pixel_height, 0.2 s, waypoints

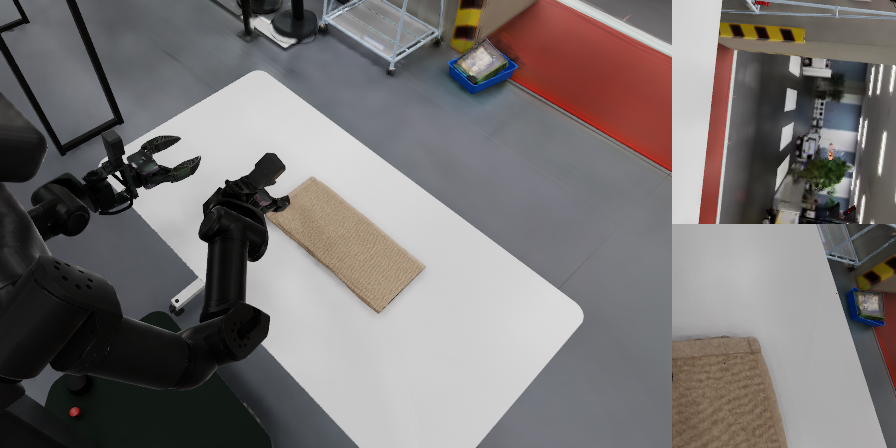R -138 1089 861, 37 67 65, 63 33 -70, 43. L -344 1020 949, 76 9 65, 66 -12 -75, 96. Camera 1168, 0 82 57, 100 0 0

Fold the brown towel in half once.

R266190115501499501509
